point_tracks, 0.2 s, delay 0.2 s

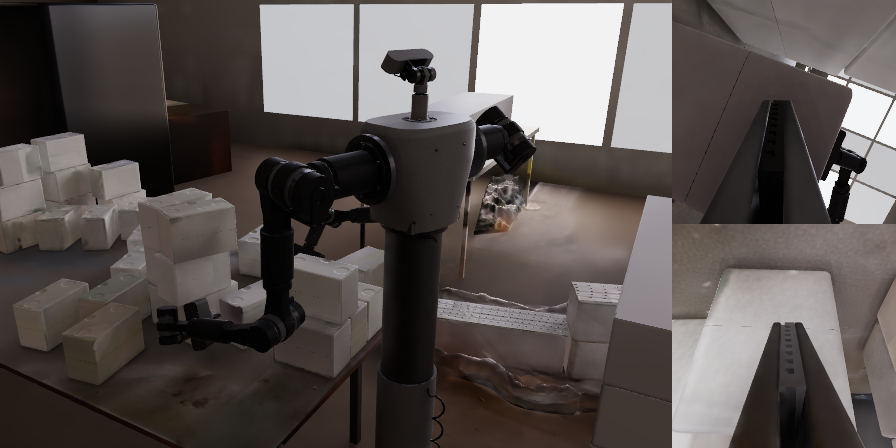R -158 217 2133, -40 91 -11, 76 26 -59, 0. L -391 300 1924, 27 -8 96, -22 -97 -2, 0. Camera 1064, 0 -94 -34
0: (305.8, 253.7, 2.146)
1: (290.3, 283.2, 2.138)
2: (294.3, 285.0, 2.127)
10: (197.8, 325.3, 1.809)
11: (215.3, 313.3, 1.924)
12: (216.7, 319.3, 1.924)

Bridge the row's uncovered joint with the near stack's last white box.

0: (303.4, 254.2, 2.144)
1: (288.2, 283.9, 2.135)
2: (292.1, 285.6, 2.123)
10: (200.7, 325.1, 1.810)
11: (217.4, 312.8, 1.925)
12: (218.7, 318.7, 1.926)
